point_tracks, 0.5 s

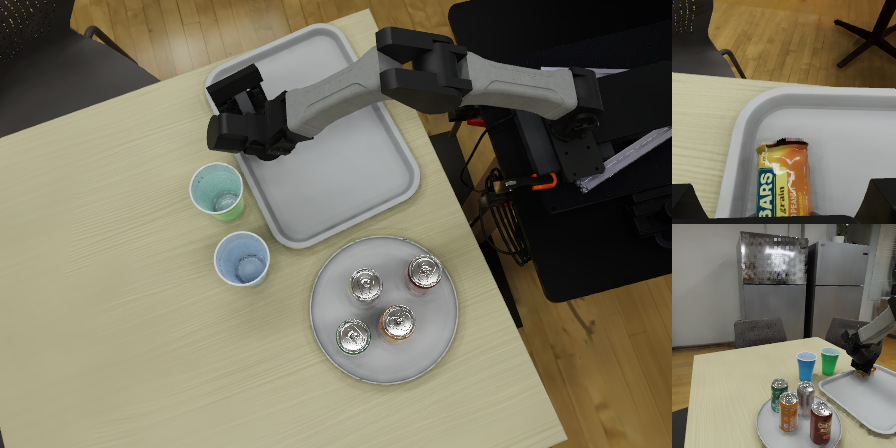R -172 -199 1177, -39 -52 75, 87 -48 12, 35. Camera 1104, -1 -25 -97
0: (266.1, 147.8, 1.086)
1: (234.4, 127.9, 1.174)
2: (259.6, 114.7, 1.180)

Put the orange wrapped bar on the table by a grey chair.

0: (262.3, 130.8, 1.003)
1: (229.9, 110.1, 1.091)
2: (251.5, 98.4, 1.096)
